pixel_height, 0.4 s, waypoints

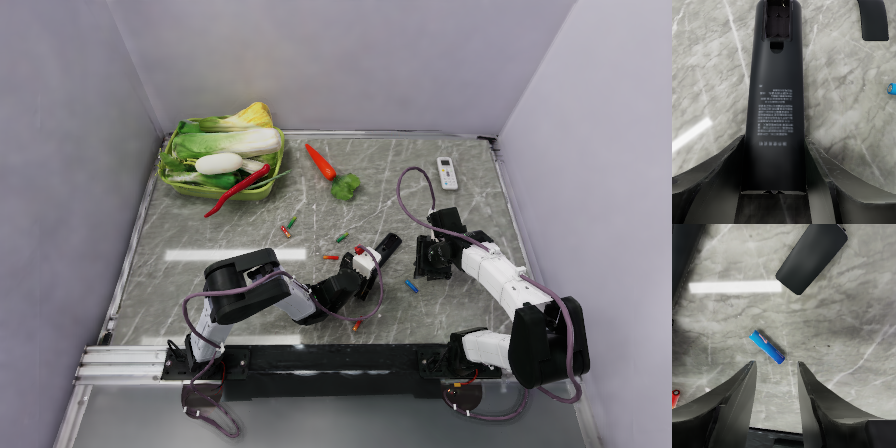R 251 896 402, -14 94 33, 99 16 -3, 36. L 104 935 422, 59 34 73, 78 0 -62, 47. Camera 953, 2 85 52, 100 -2 0

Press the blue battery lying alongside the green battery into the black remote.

R421275066524459502501 L365272016499500501454
